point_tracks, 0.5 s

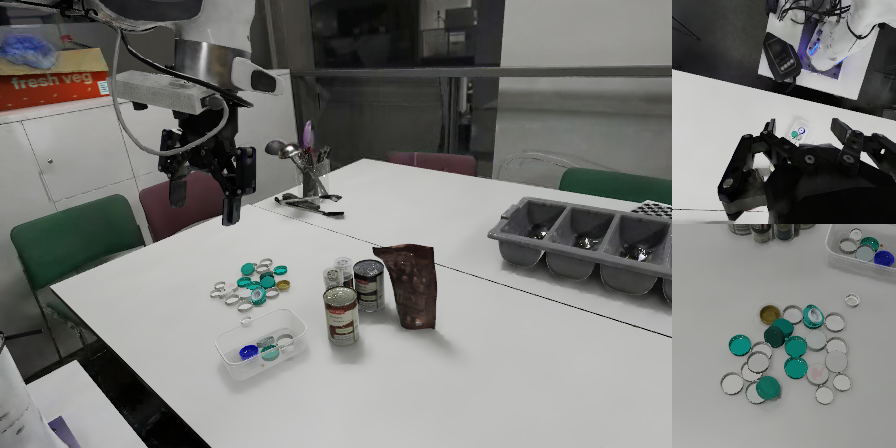R -179 -11 572, -15 95 29, -88 -26 40, 88. Camera 633, -8 -91 -42
0: (208.9, 125.7, 0.537)
1: (234.4, 226.4, 0.550)
2: (174.2, 206.0, 0.593)

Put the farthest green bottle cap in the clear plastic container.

0: (222.7, 136.7, 0.615)
1: (244.9, 224.7, 0.627)
2: (196.1, 206.2, 0.679)
